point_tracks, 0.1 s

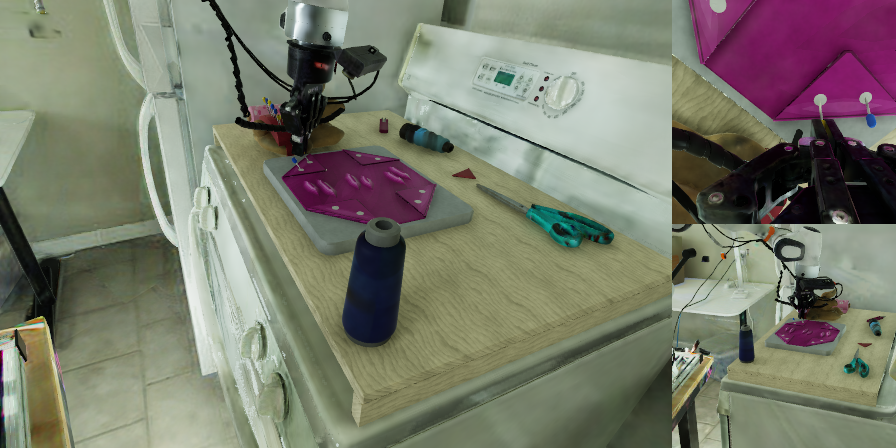R -62 -132 667, -17 84 51, -37 42 -82, 6. Camera 348, 5 -85 -53
0: (309.4, 75.2, 0.606)
1: (303.2, 145.6, 0.678)
2: (296.4, 149.6, 0.657)

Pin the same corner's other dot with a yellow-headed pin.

0: (310.2, 76.7, 0.606)
1: (303.5, 147.3, 0.676)
2: (298.2, 150.5, 0.659)
